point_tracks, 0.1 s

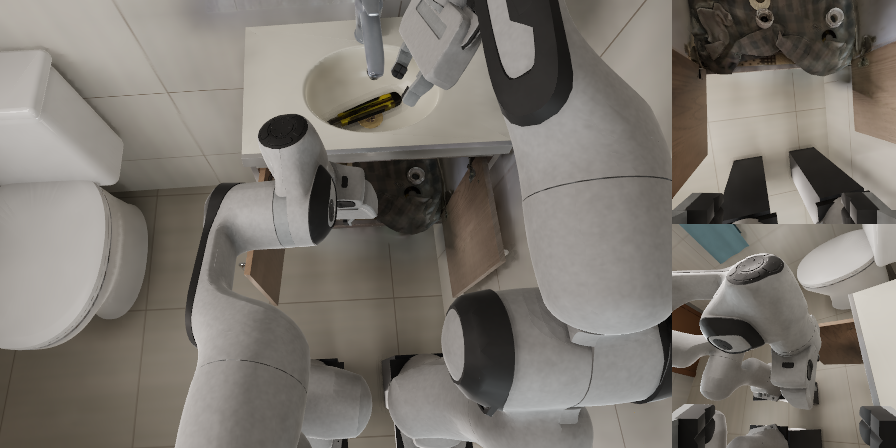R 93 -193 585, -46 70 55, -5 -64 77, 78. L -15 -7 827, 20 42 89, 98 -2 -21, 62. Camera 1199, -2 -33 -94
0: (459.7, -5.6, 0.520)
1: (411.5, 96.5, 0.548)
2: (399.1, 68.9, 0.623)
10: (312.7, 189.4, 0.721)
11: (349.2, 219.7, 0.819)
12: (307.6, 220.5, 0.836)

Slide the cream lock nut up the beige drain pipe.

0: (456.6, -0.7, 0.523)
1: (408.8, 100.7, 0.551)
2: (396.7, 72.6, 0.627)
10: (318.5, 199.3, 0.753)
11: (355.7, 225.1, 0.850)
12: (313.0, 230.5, 0.866)
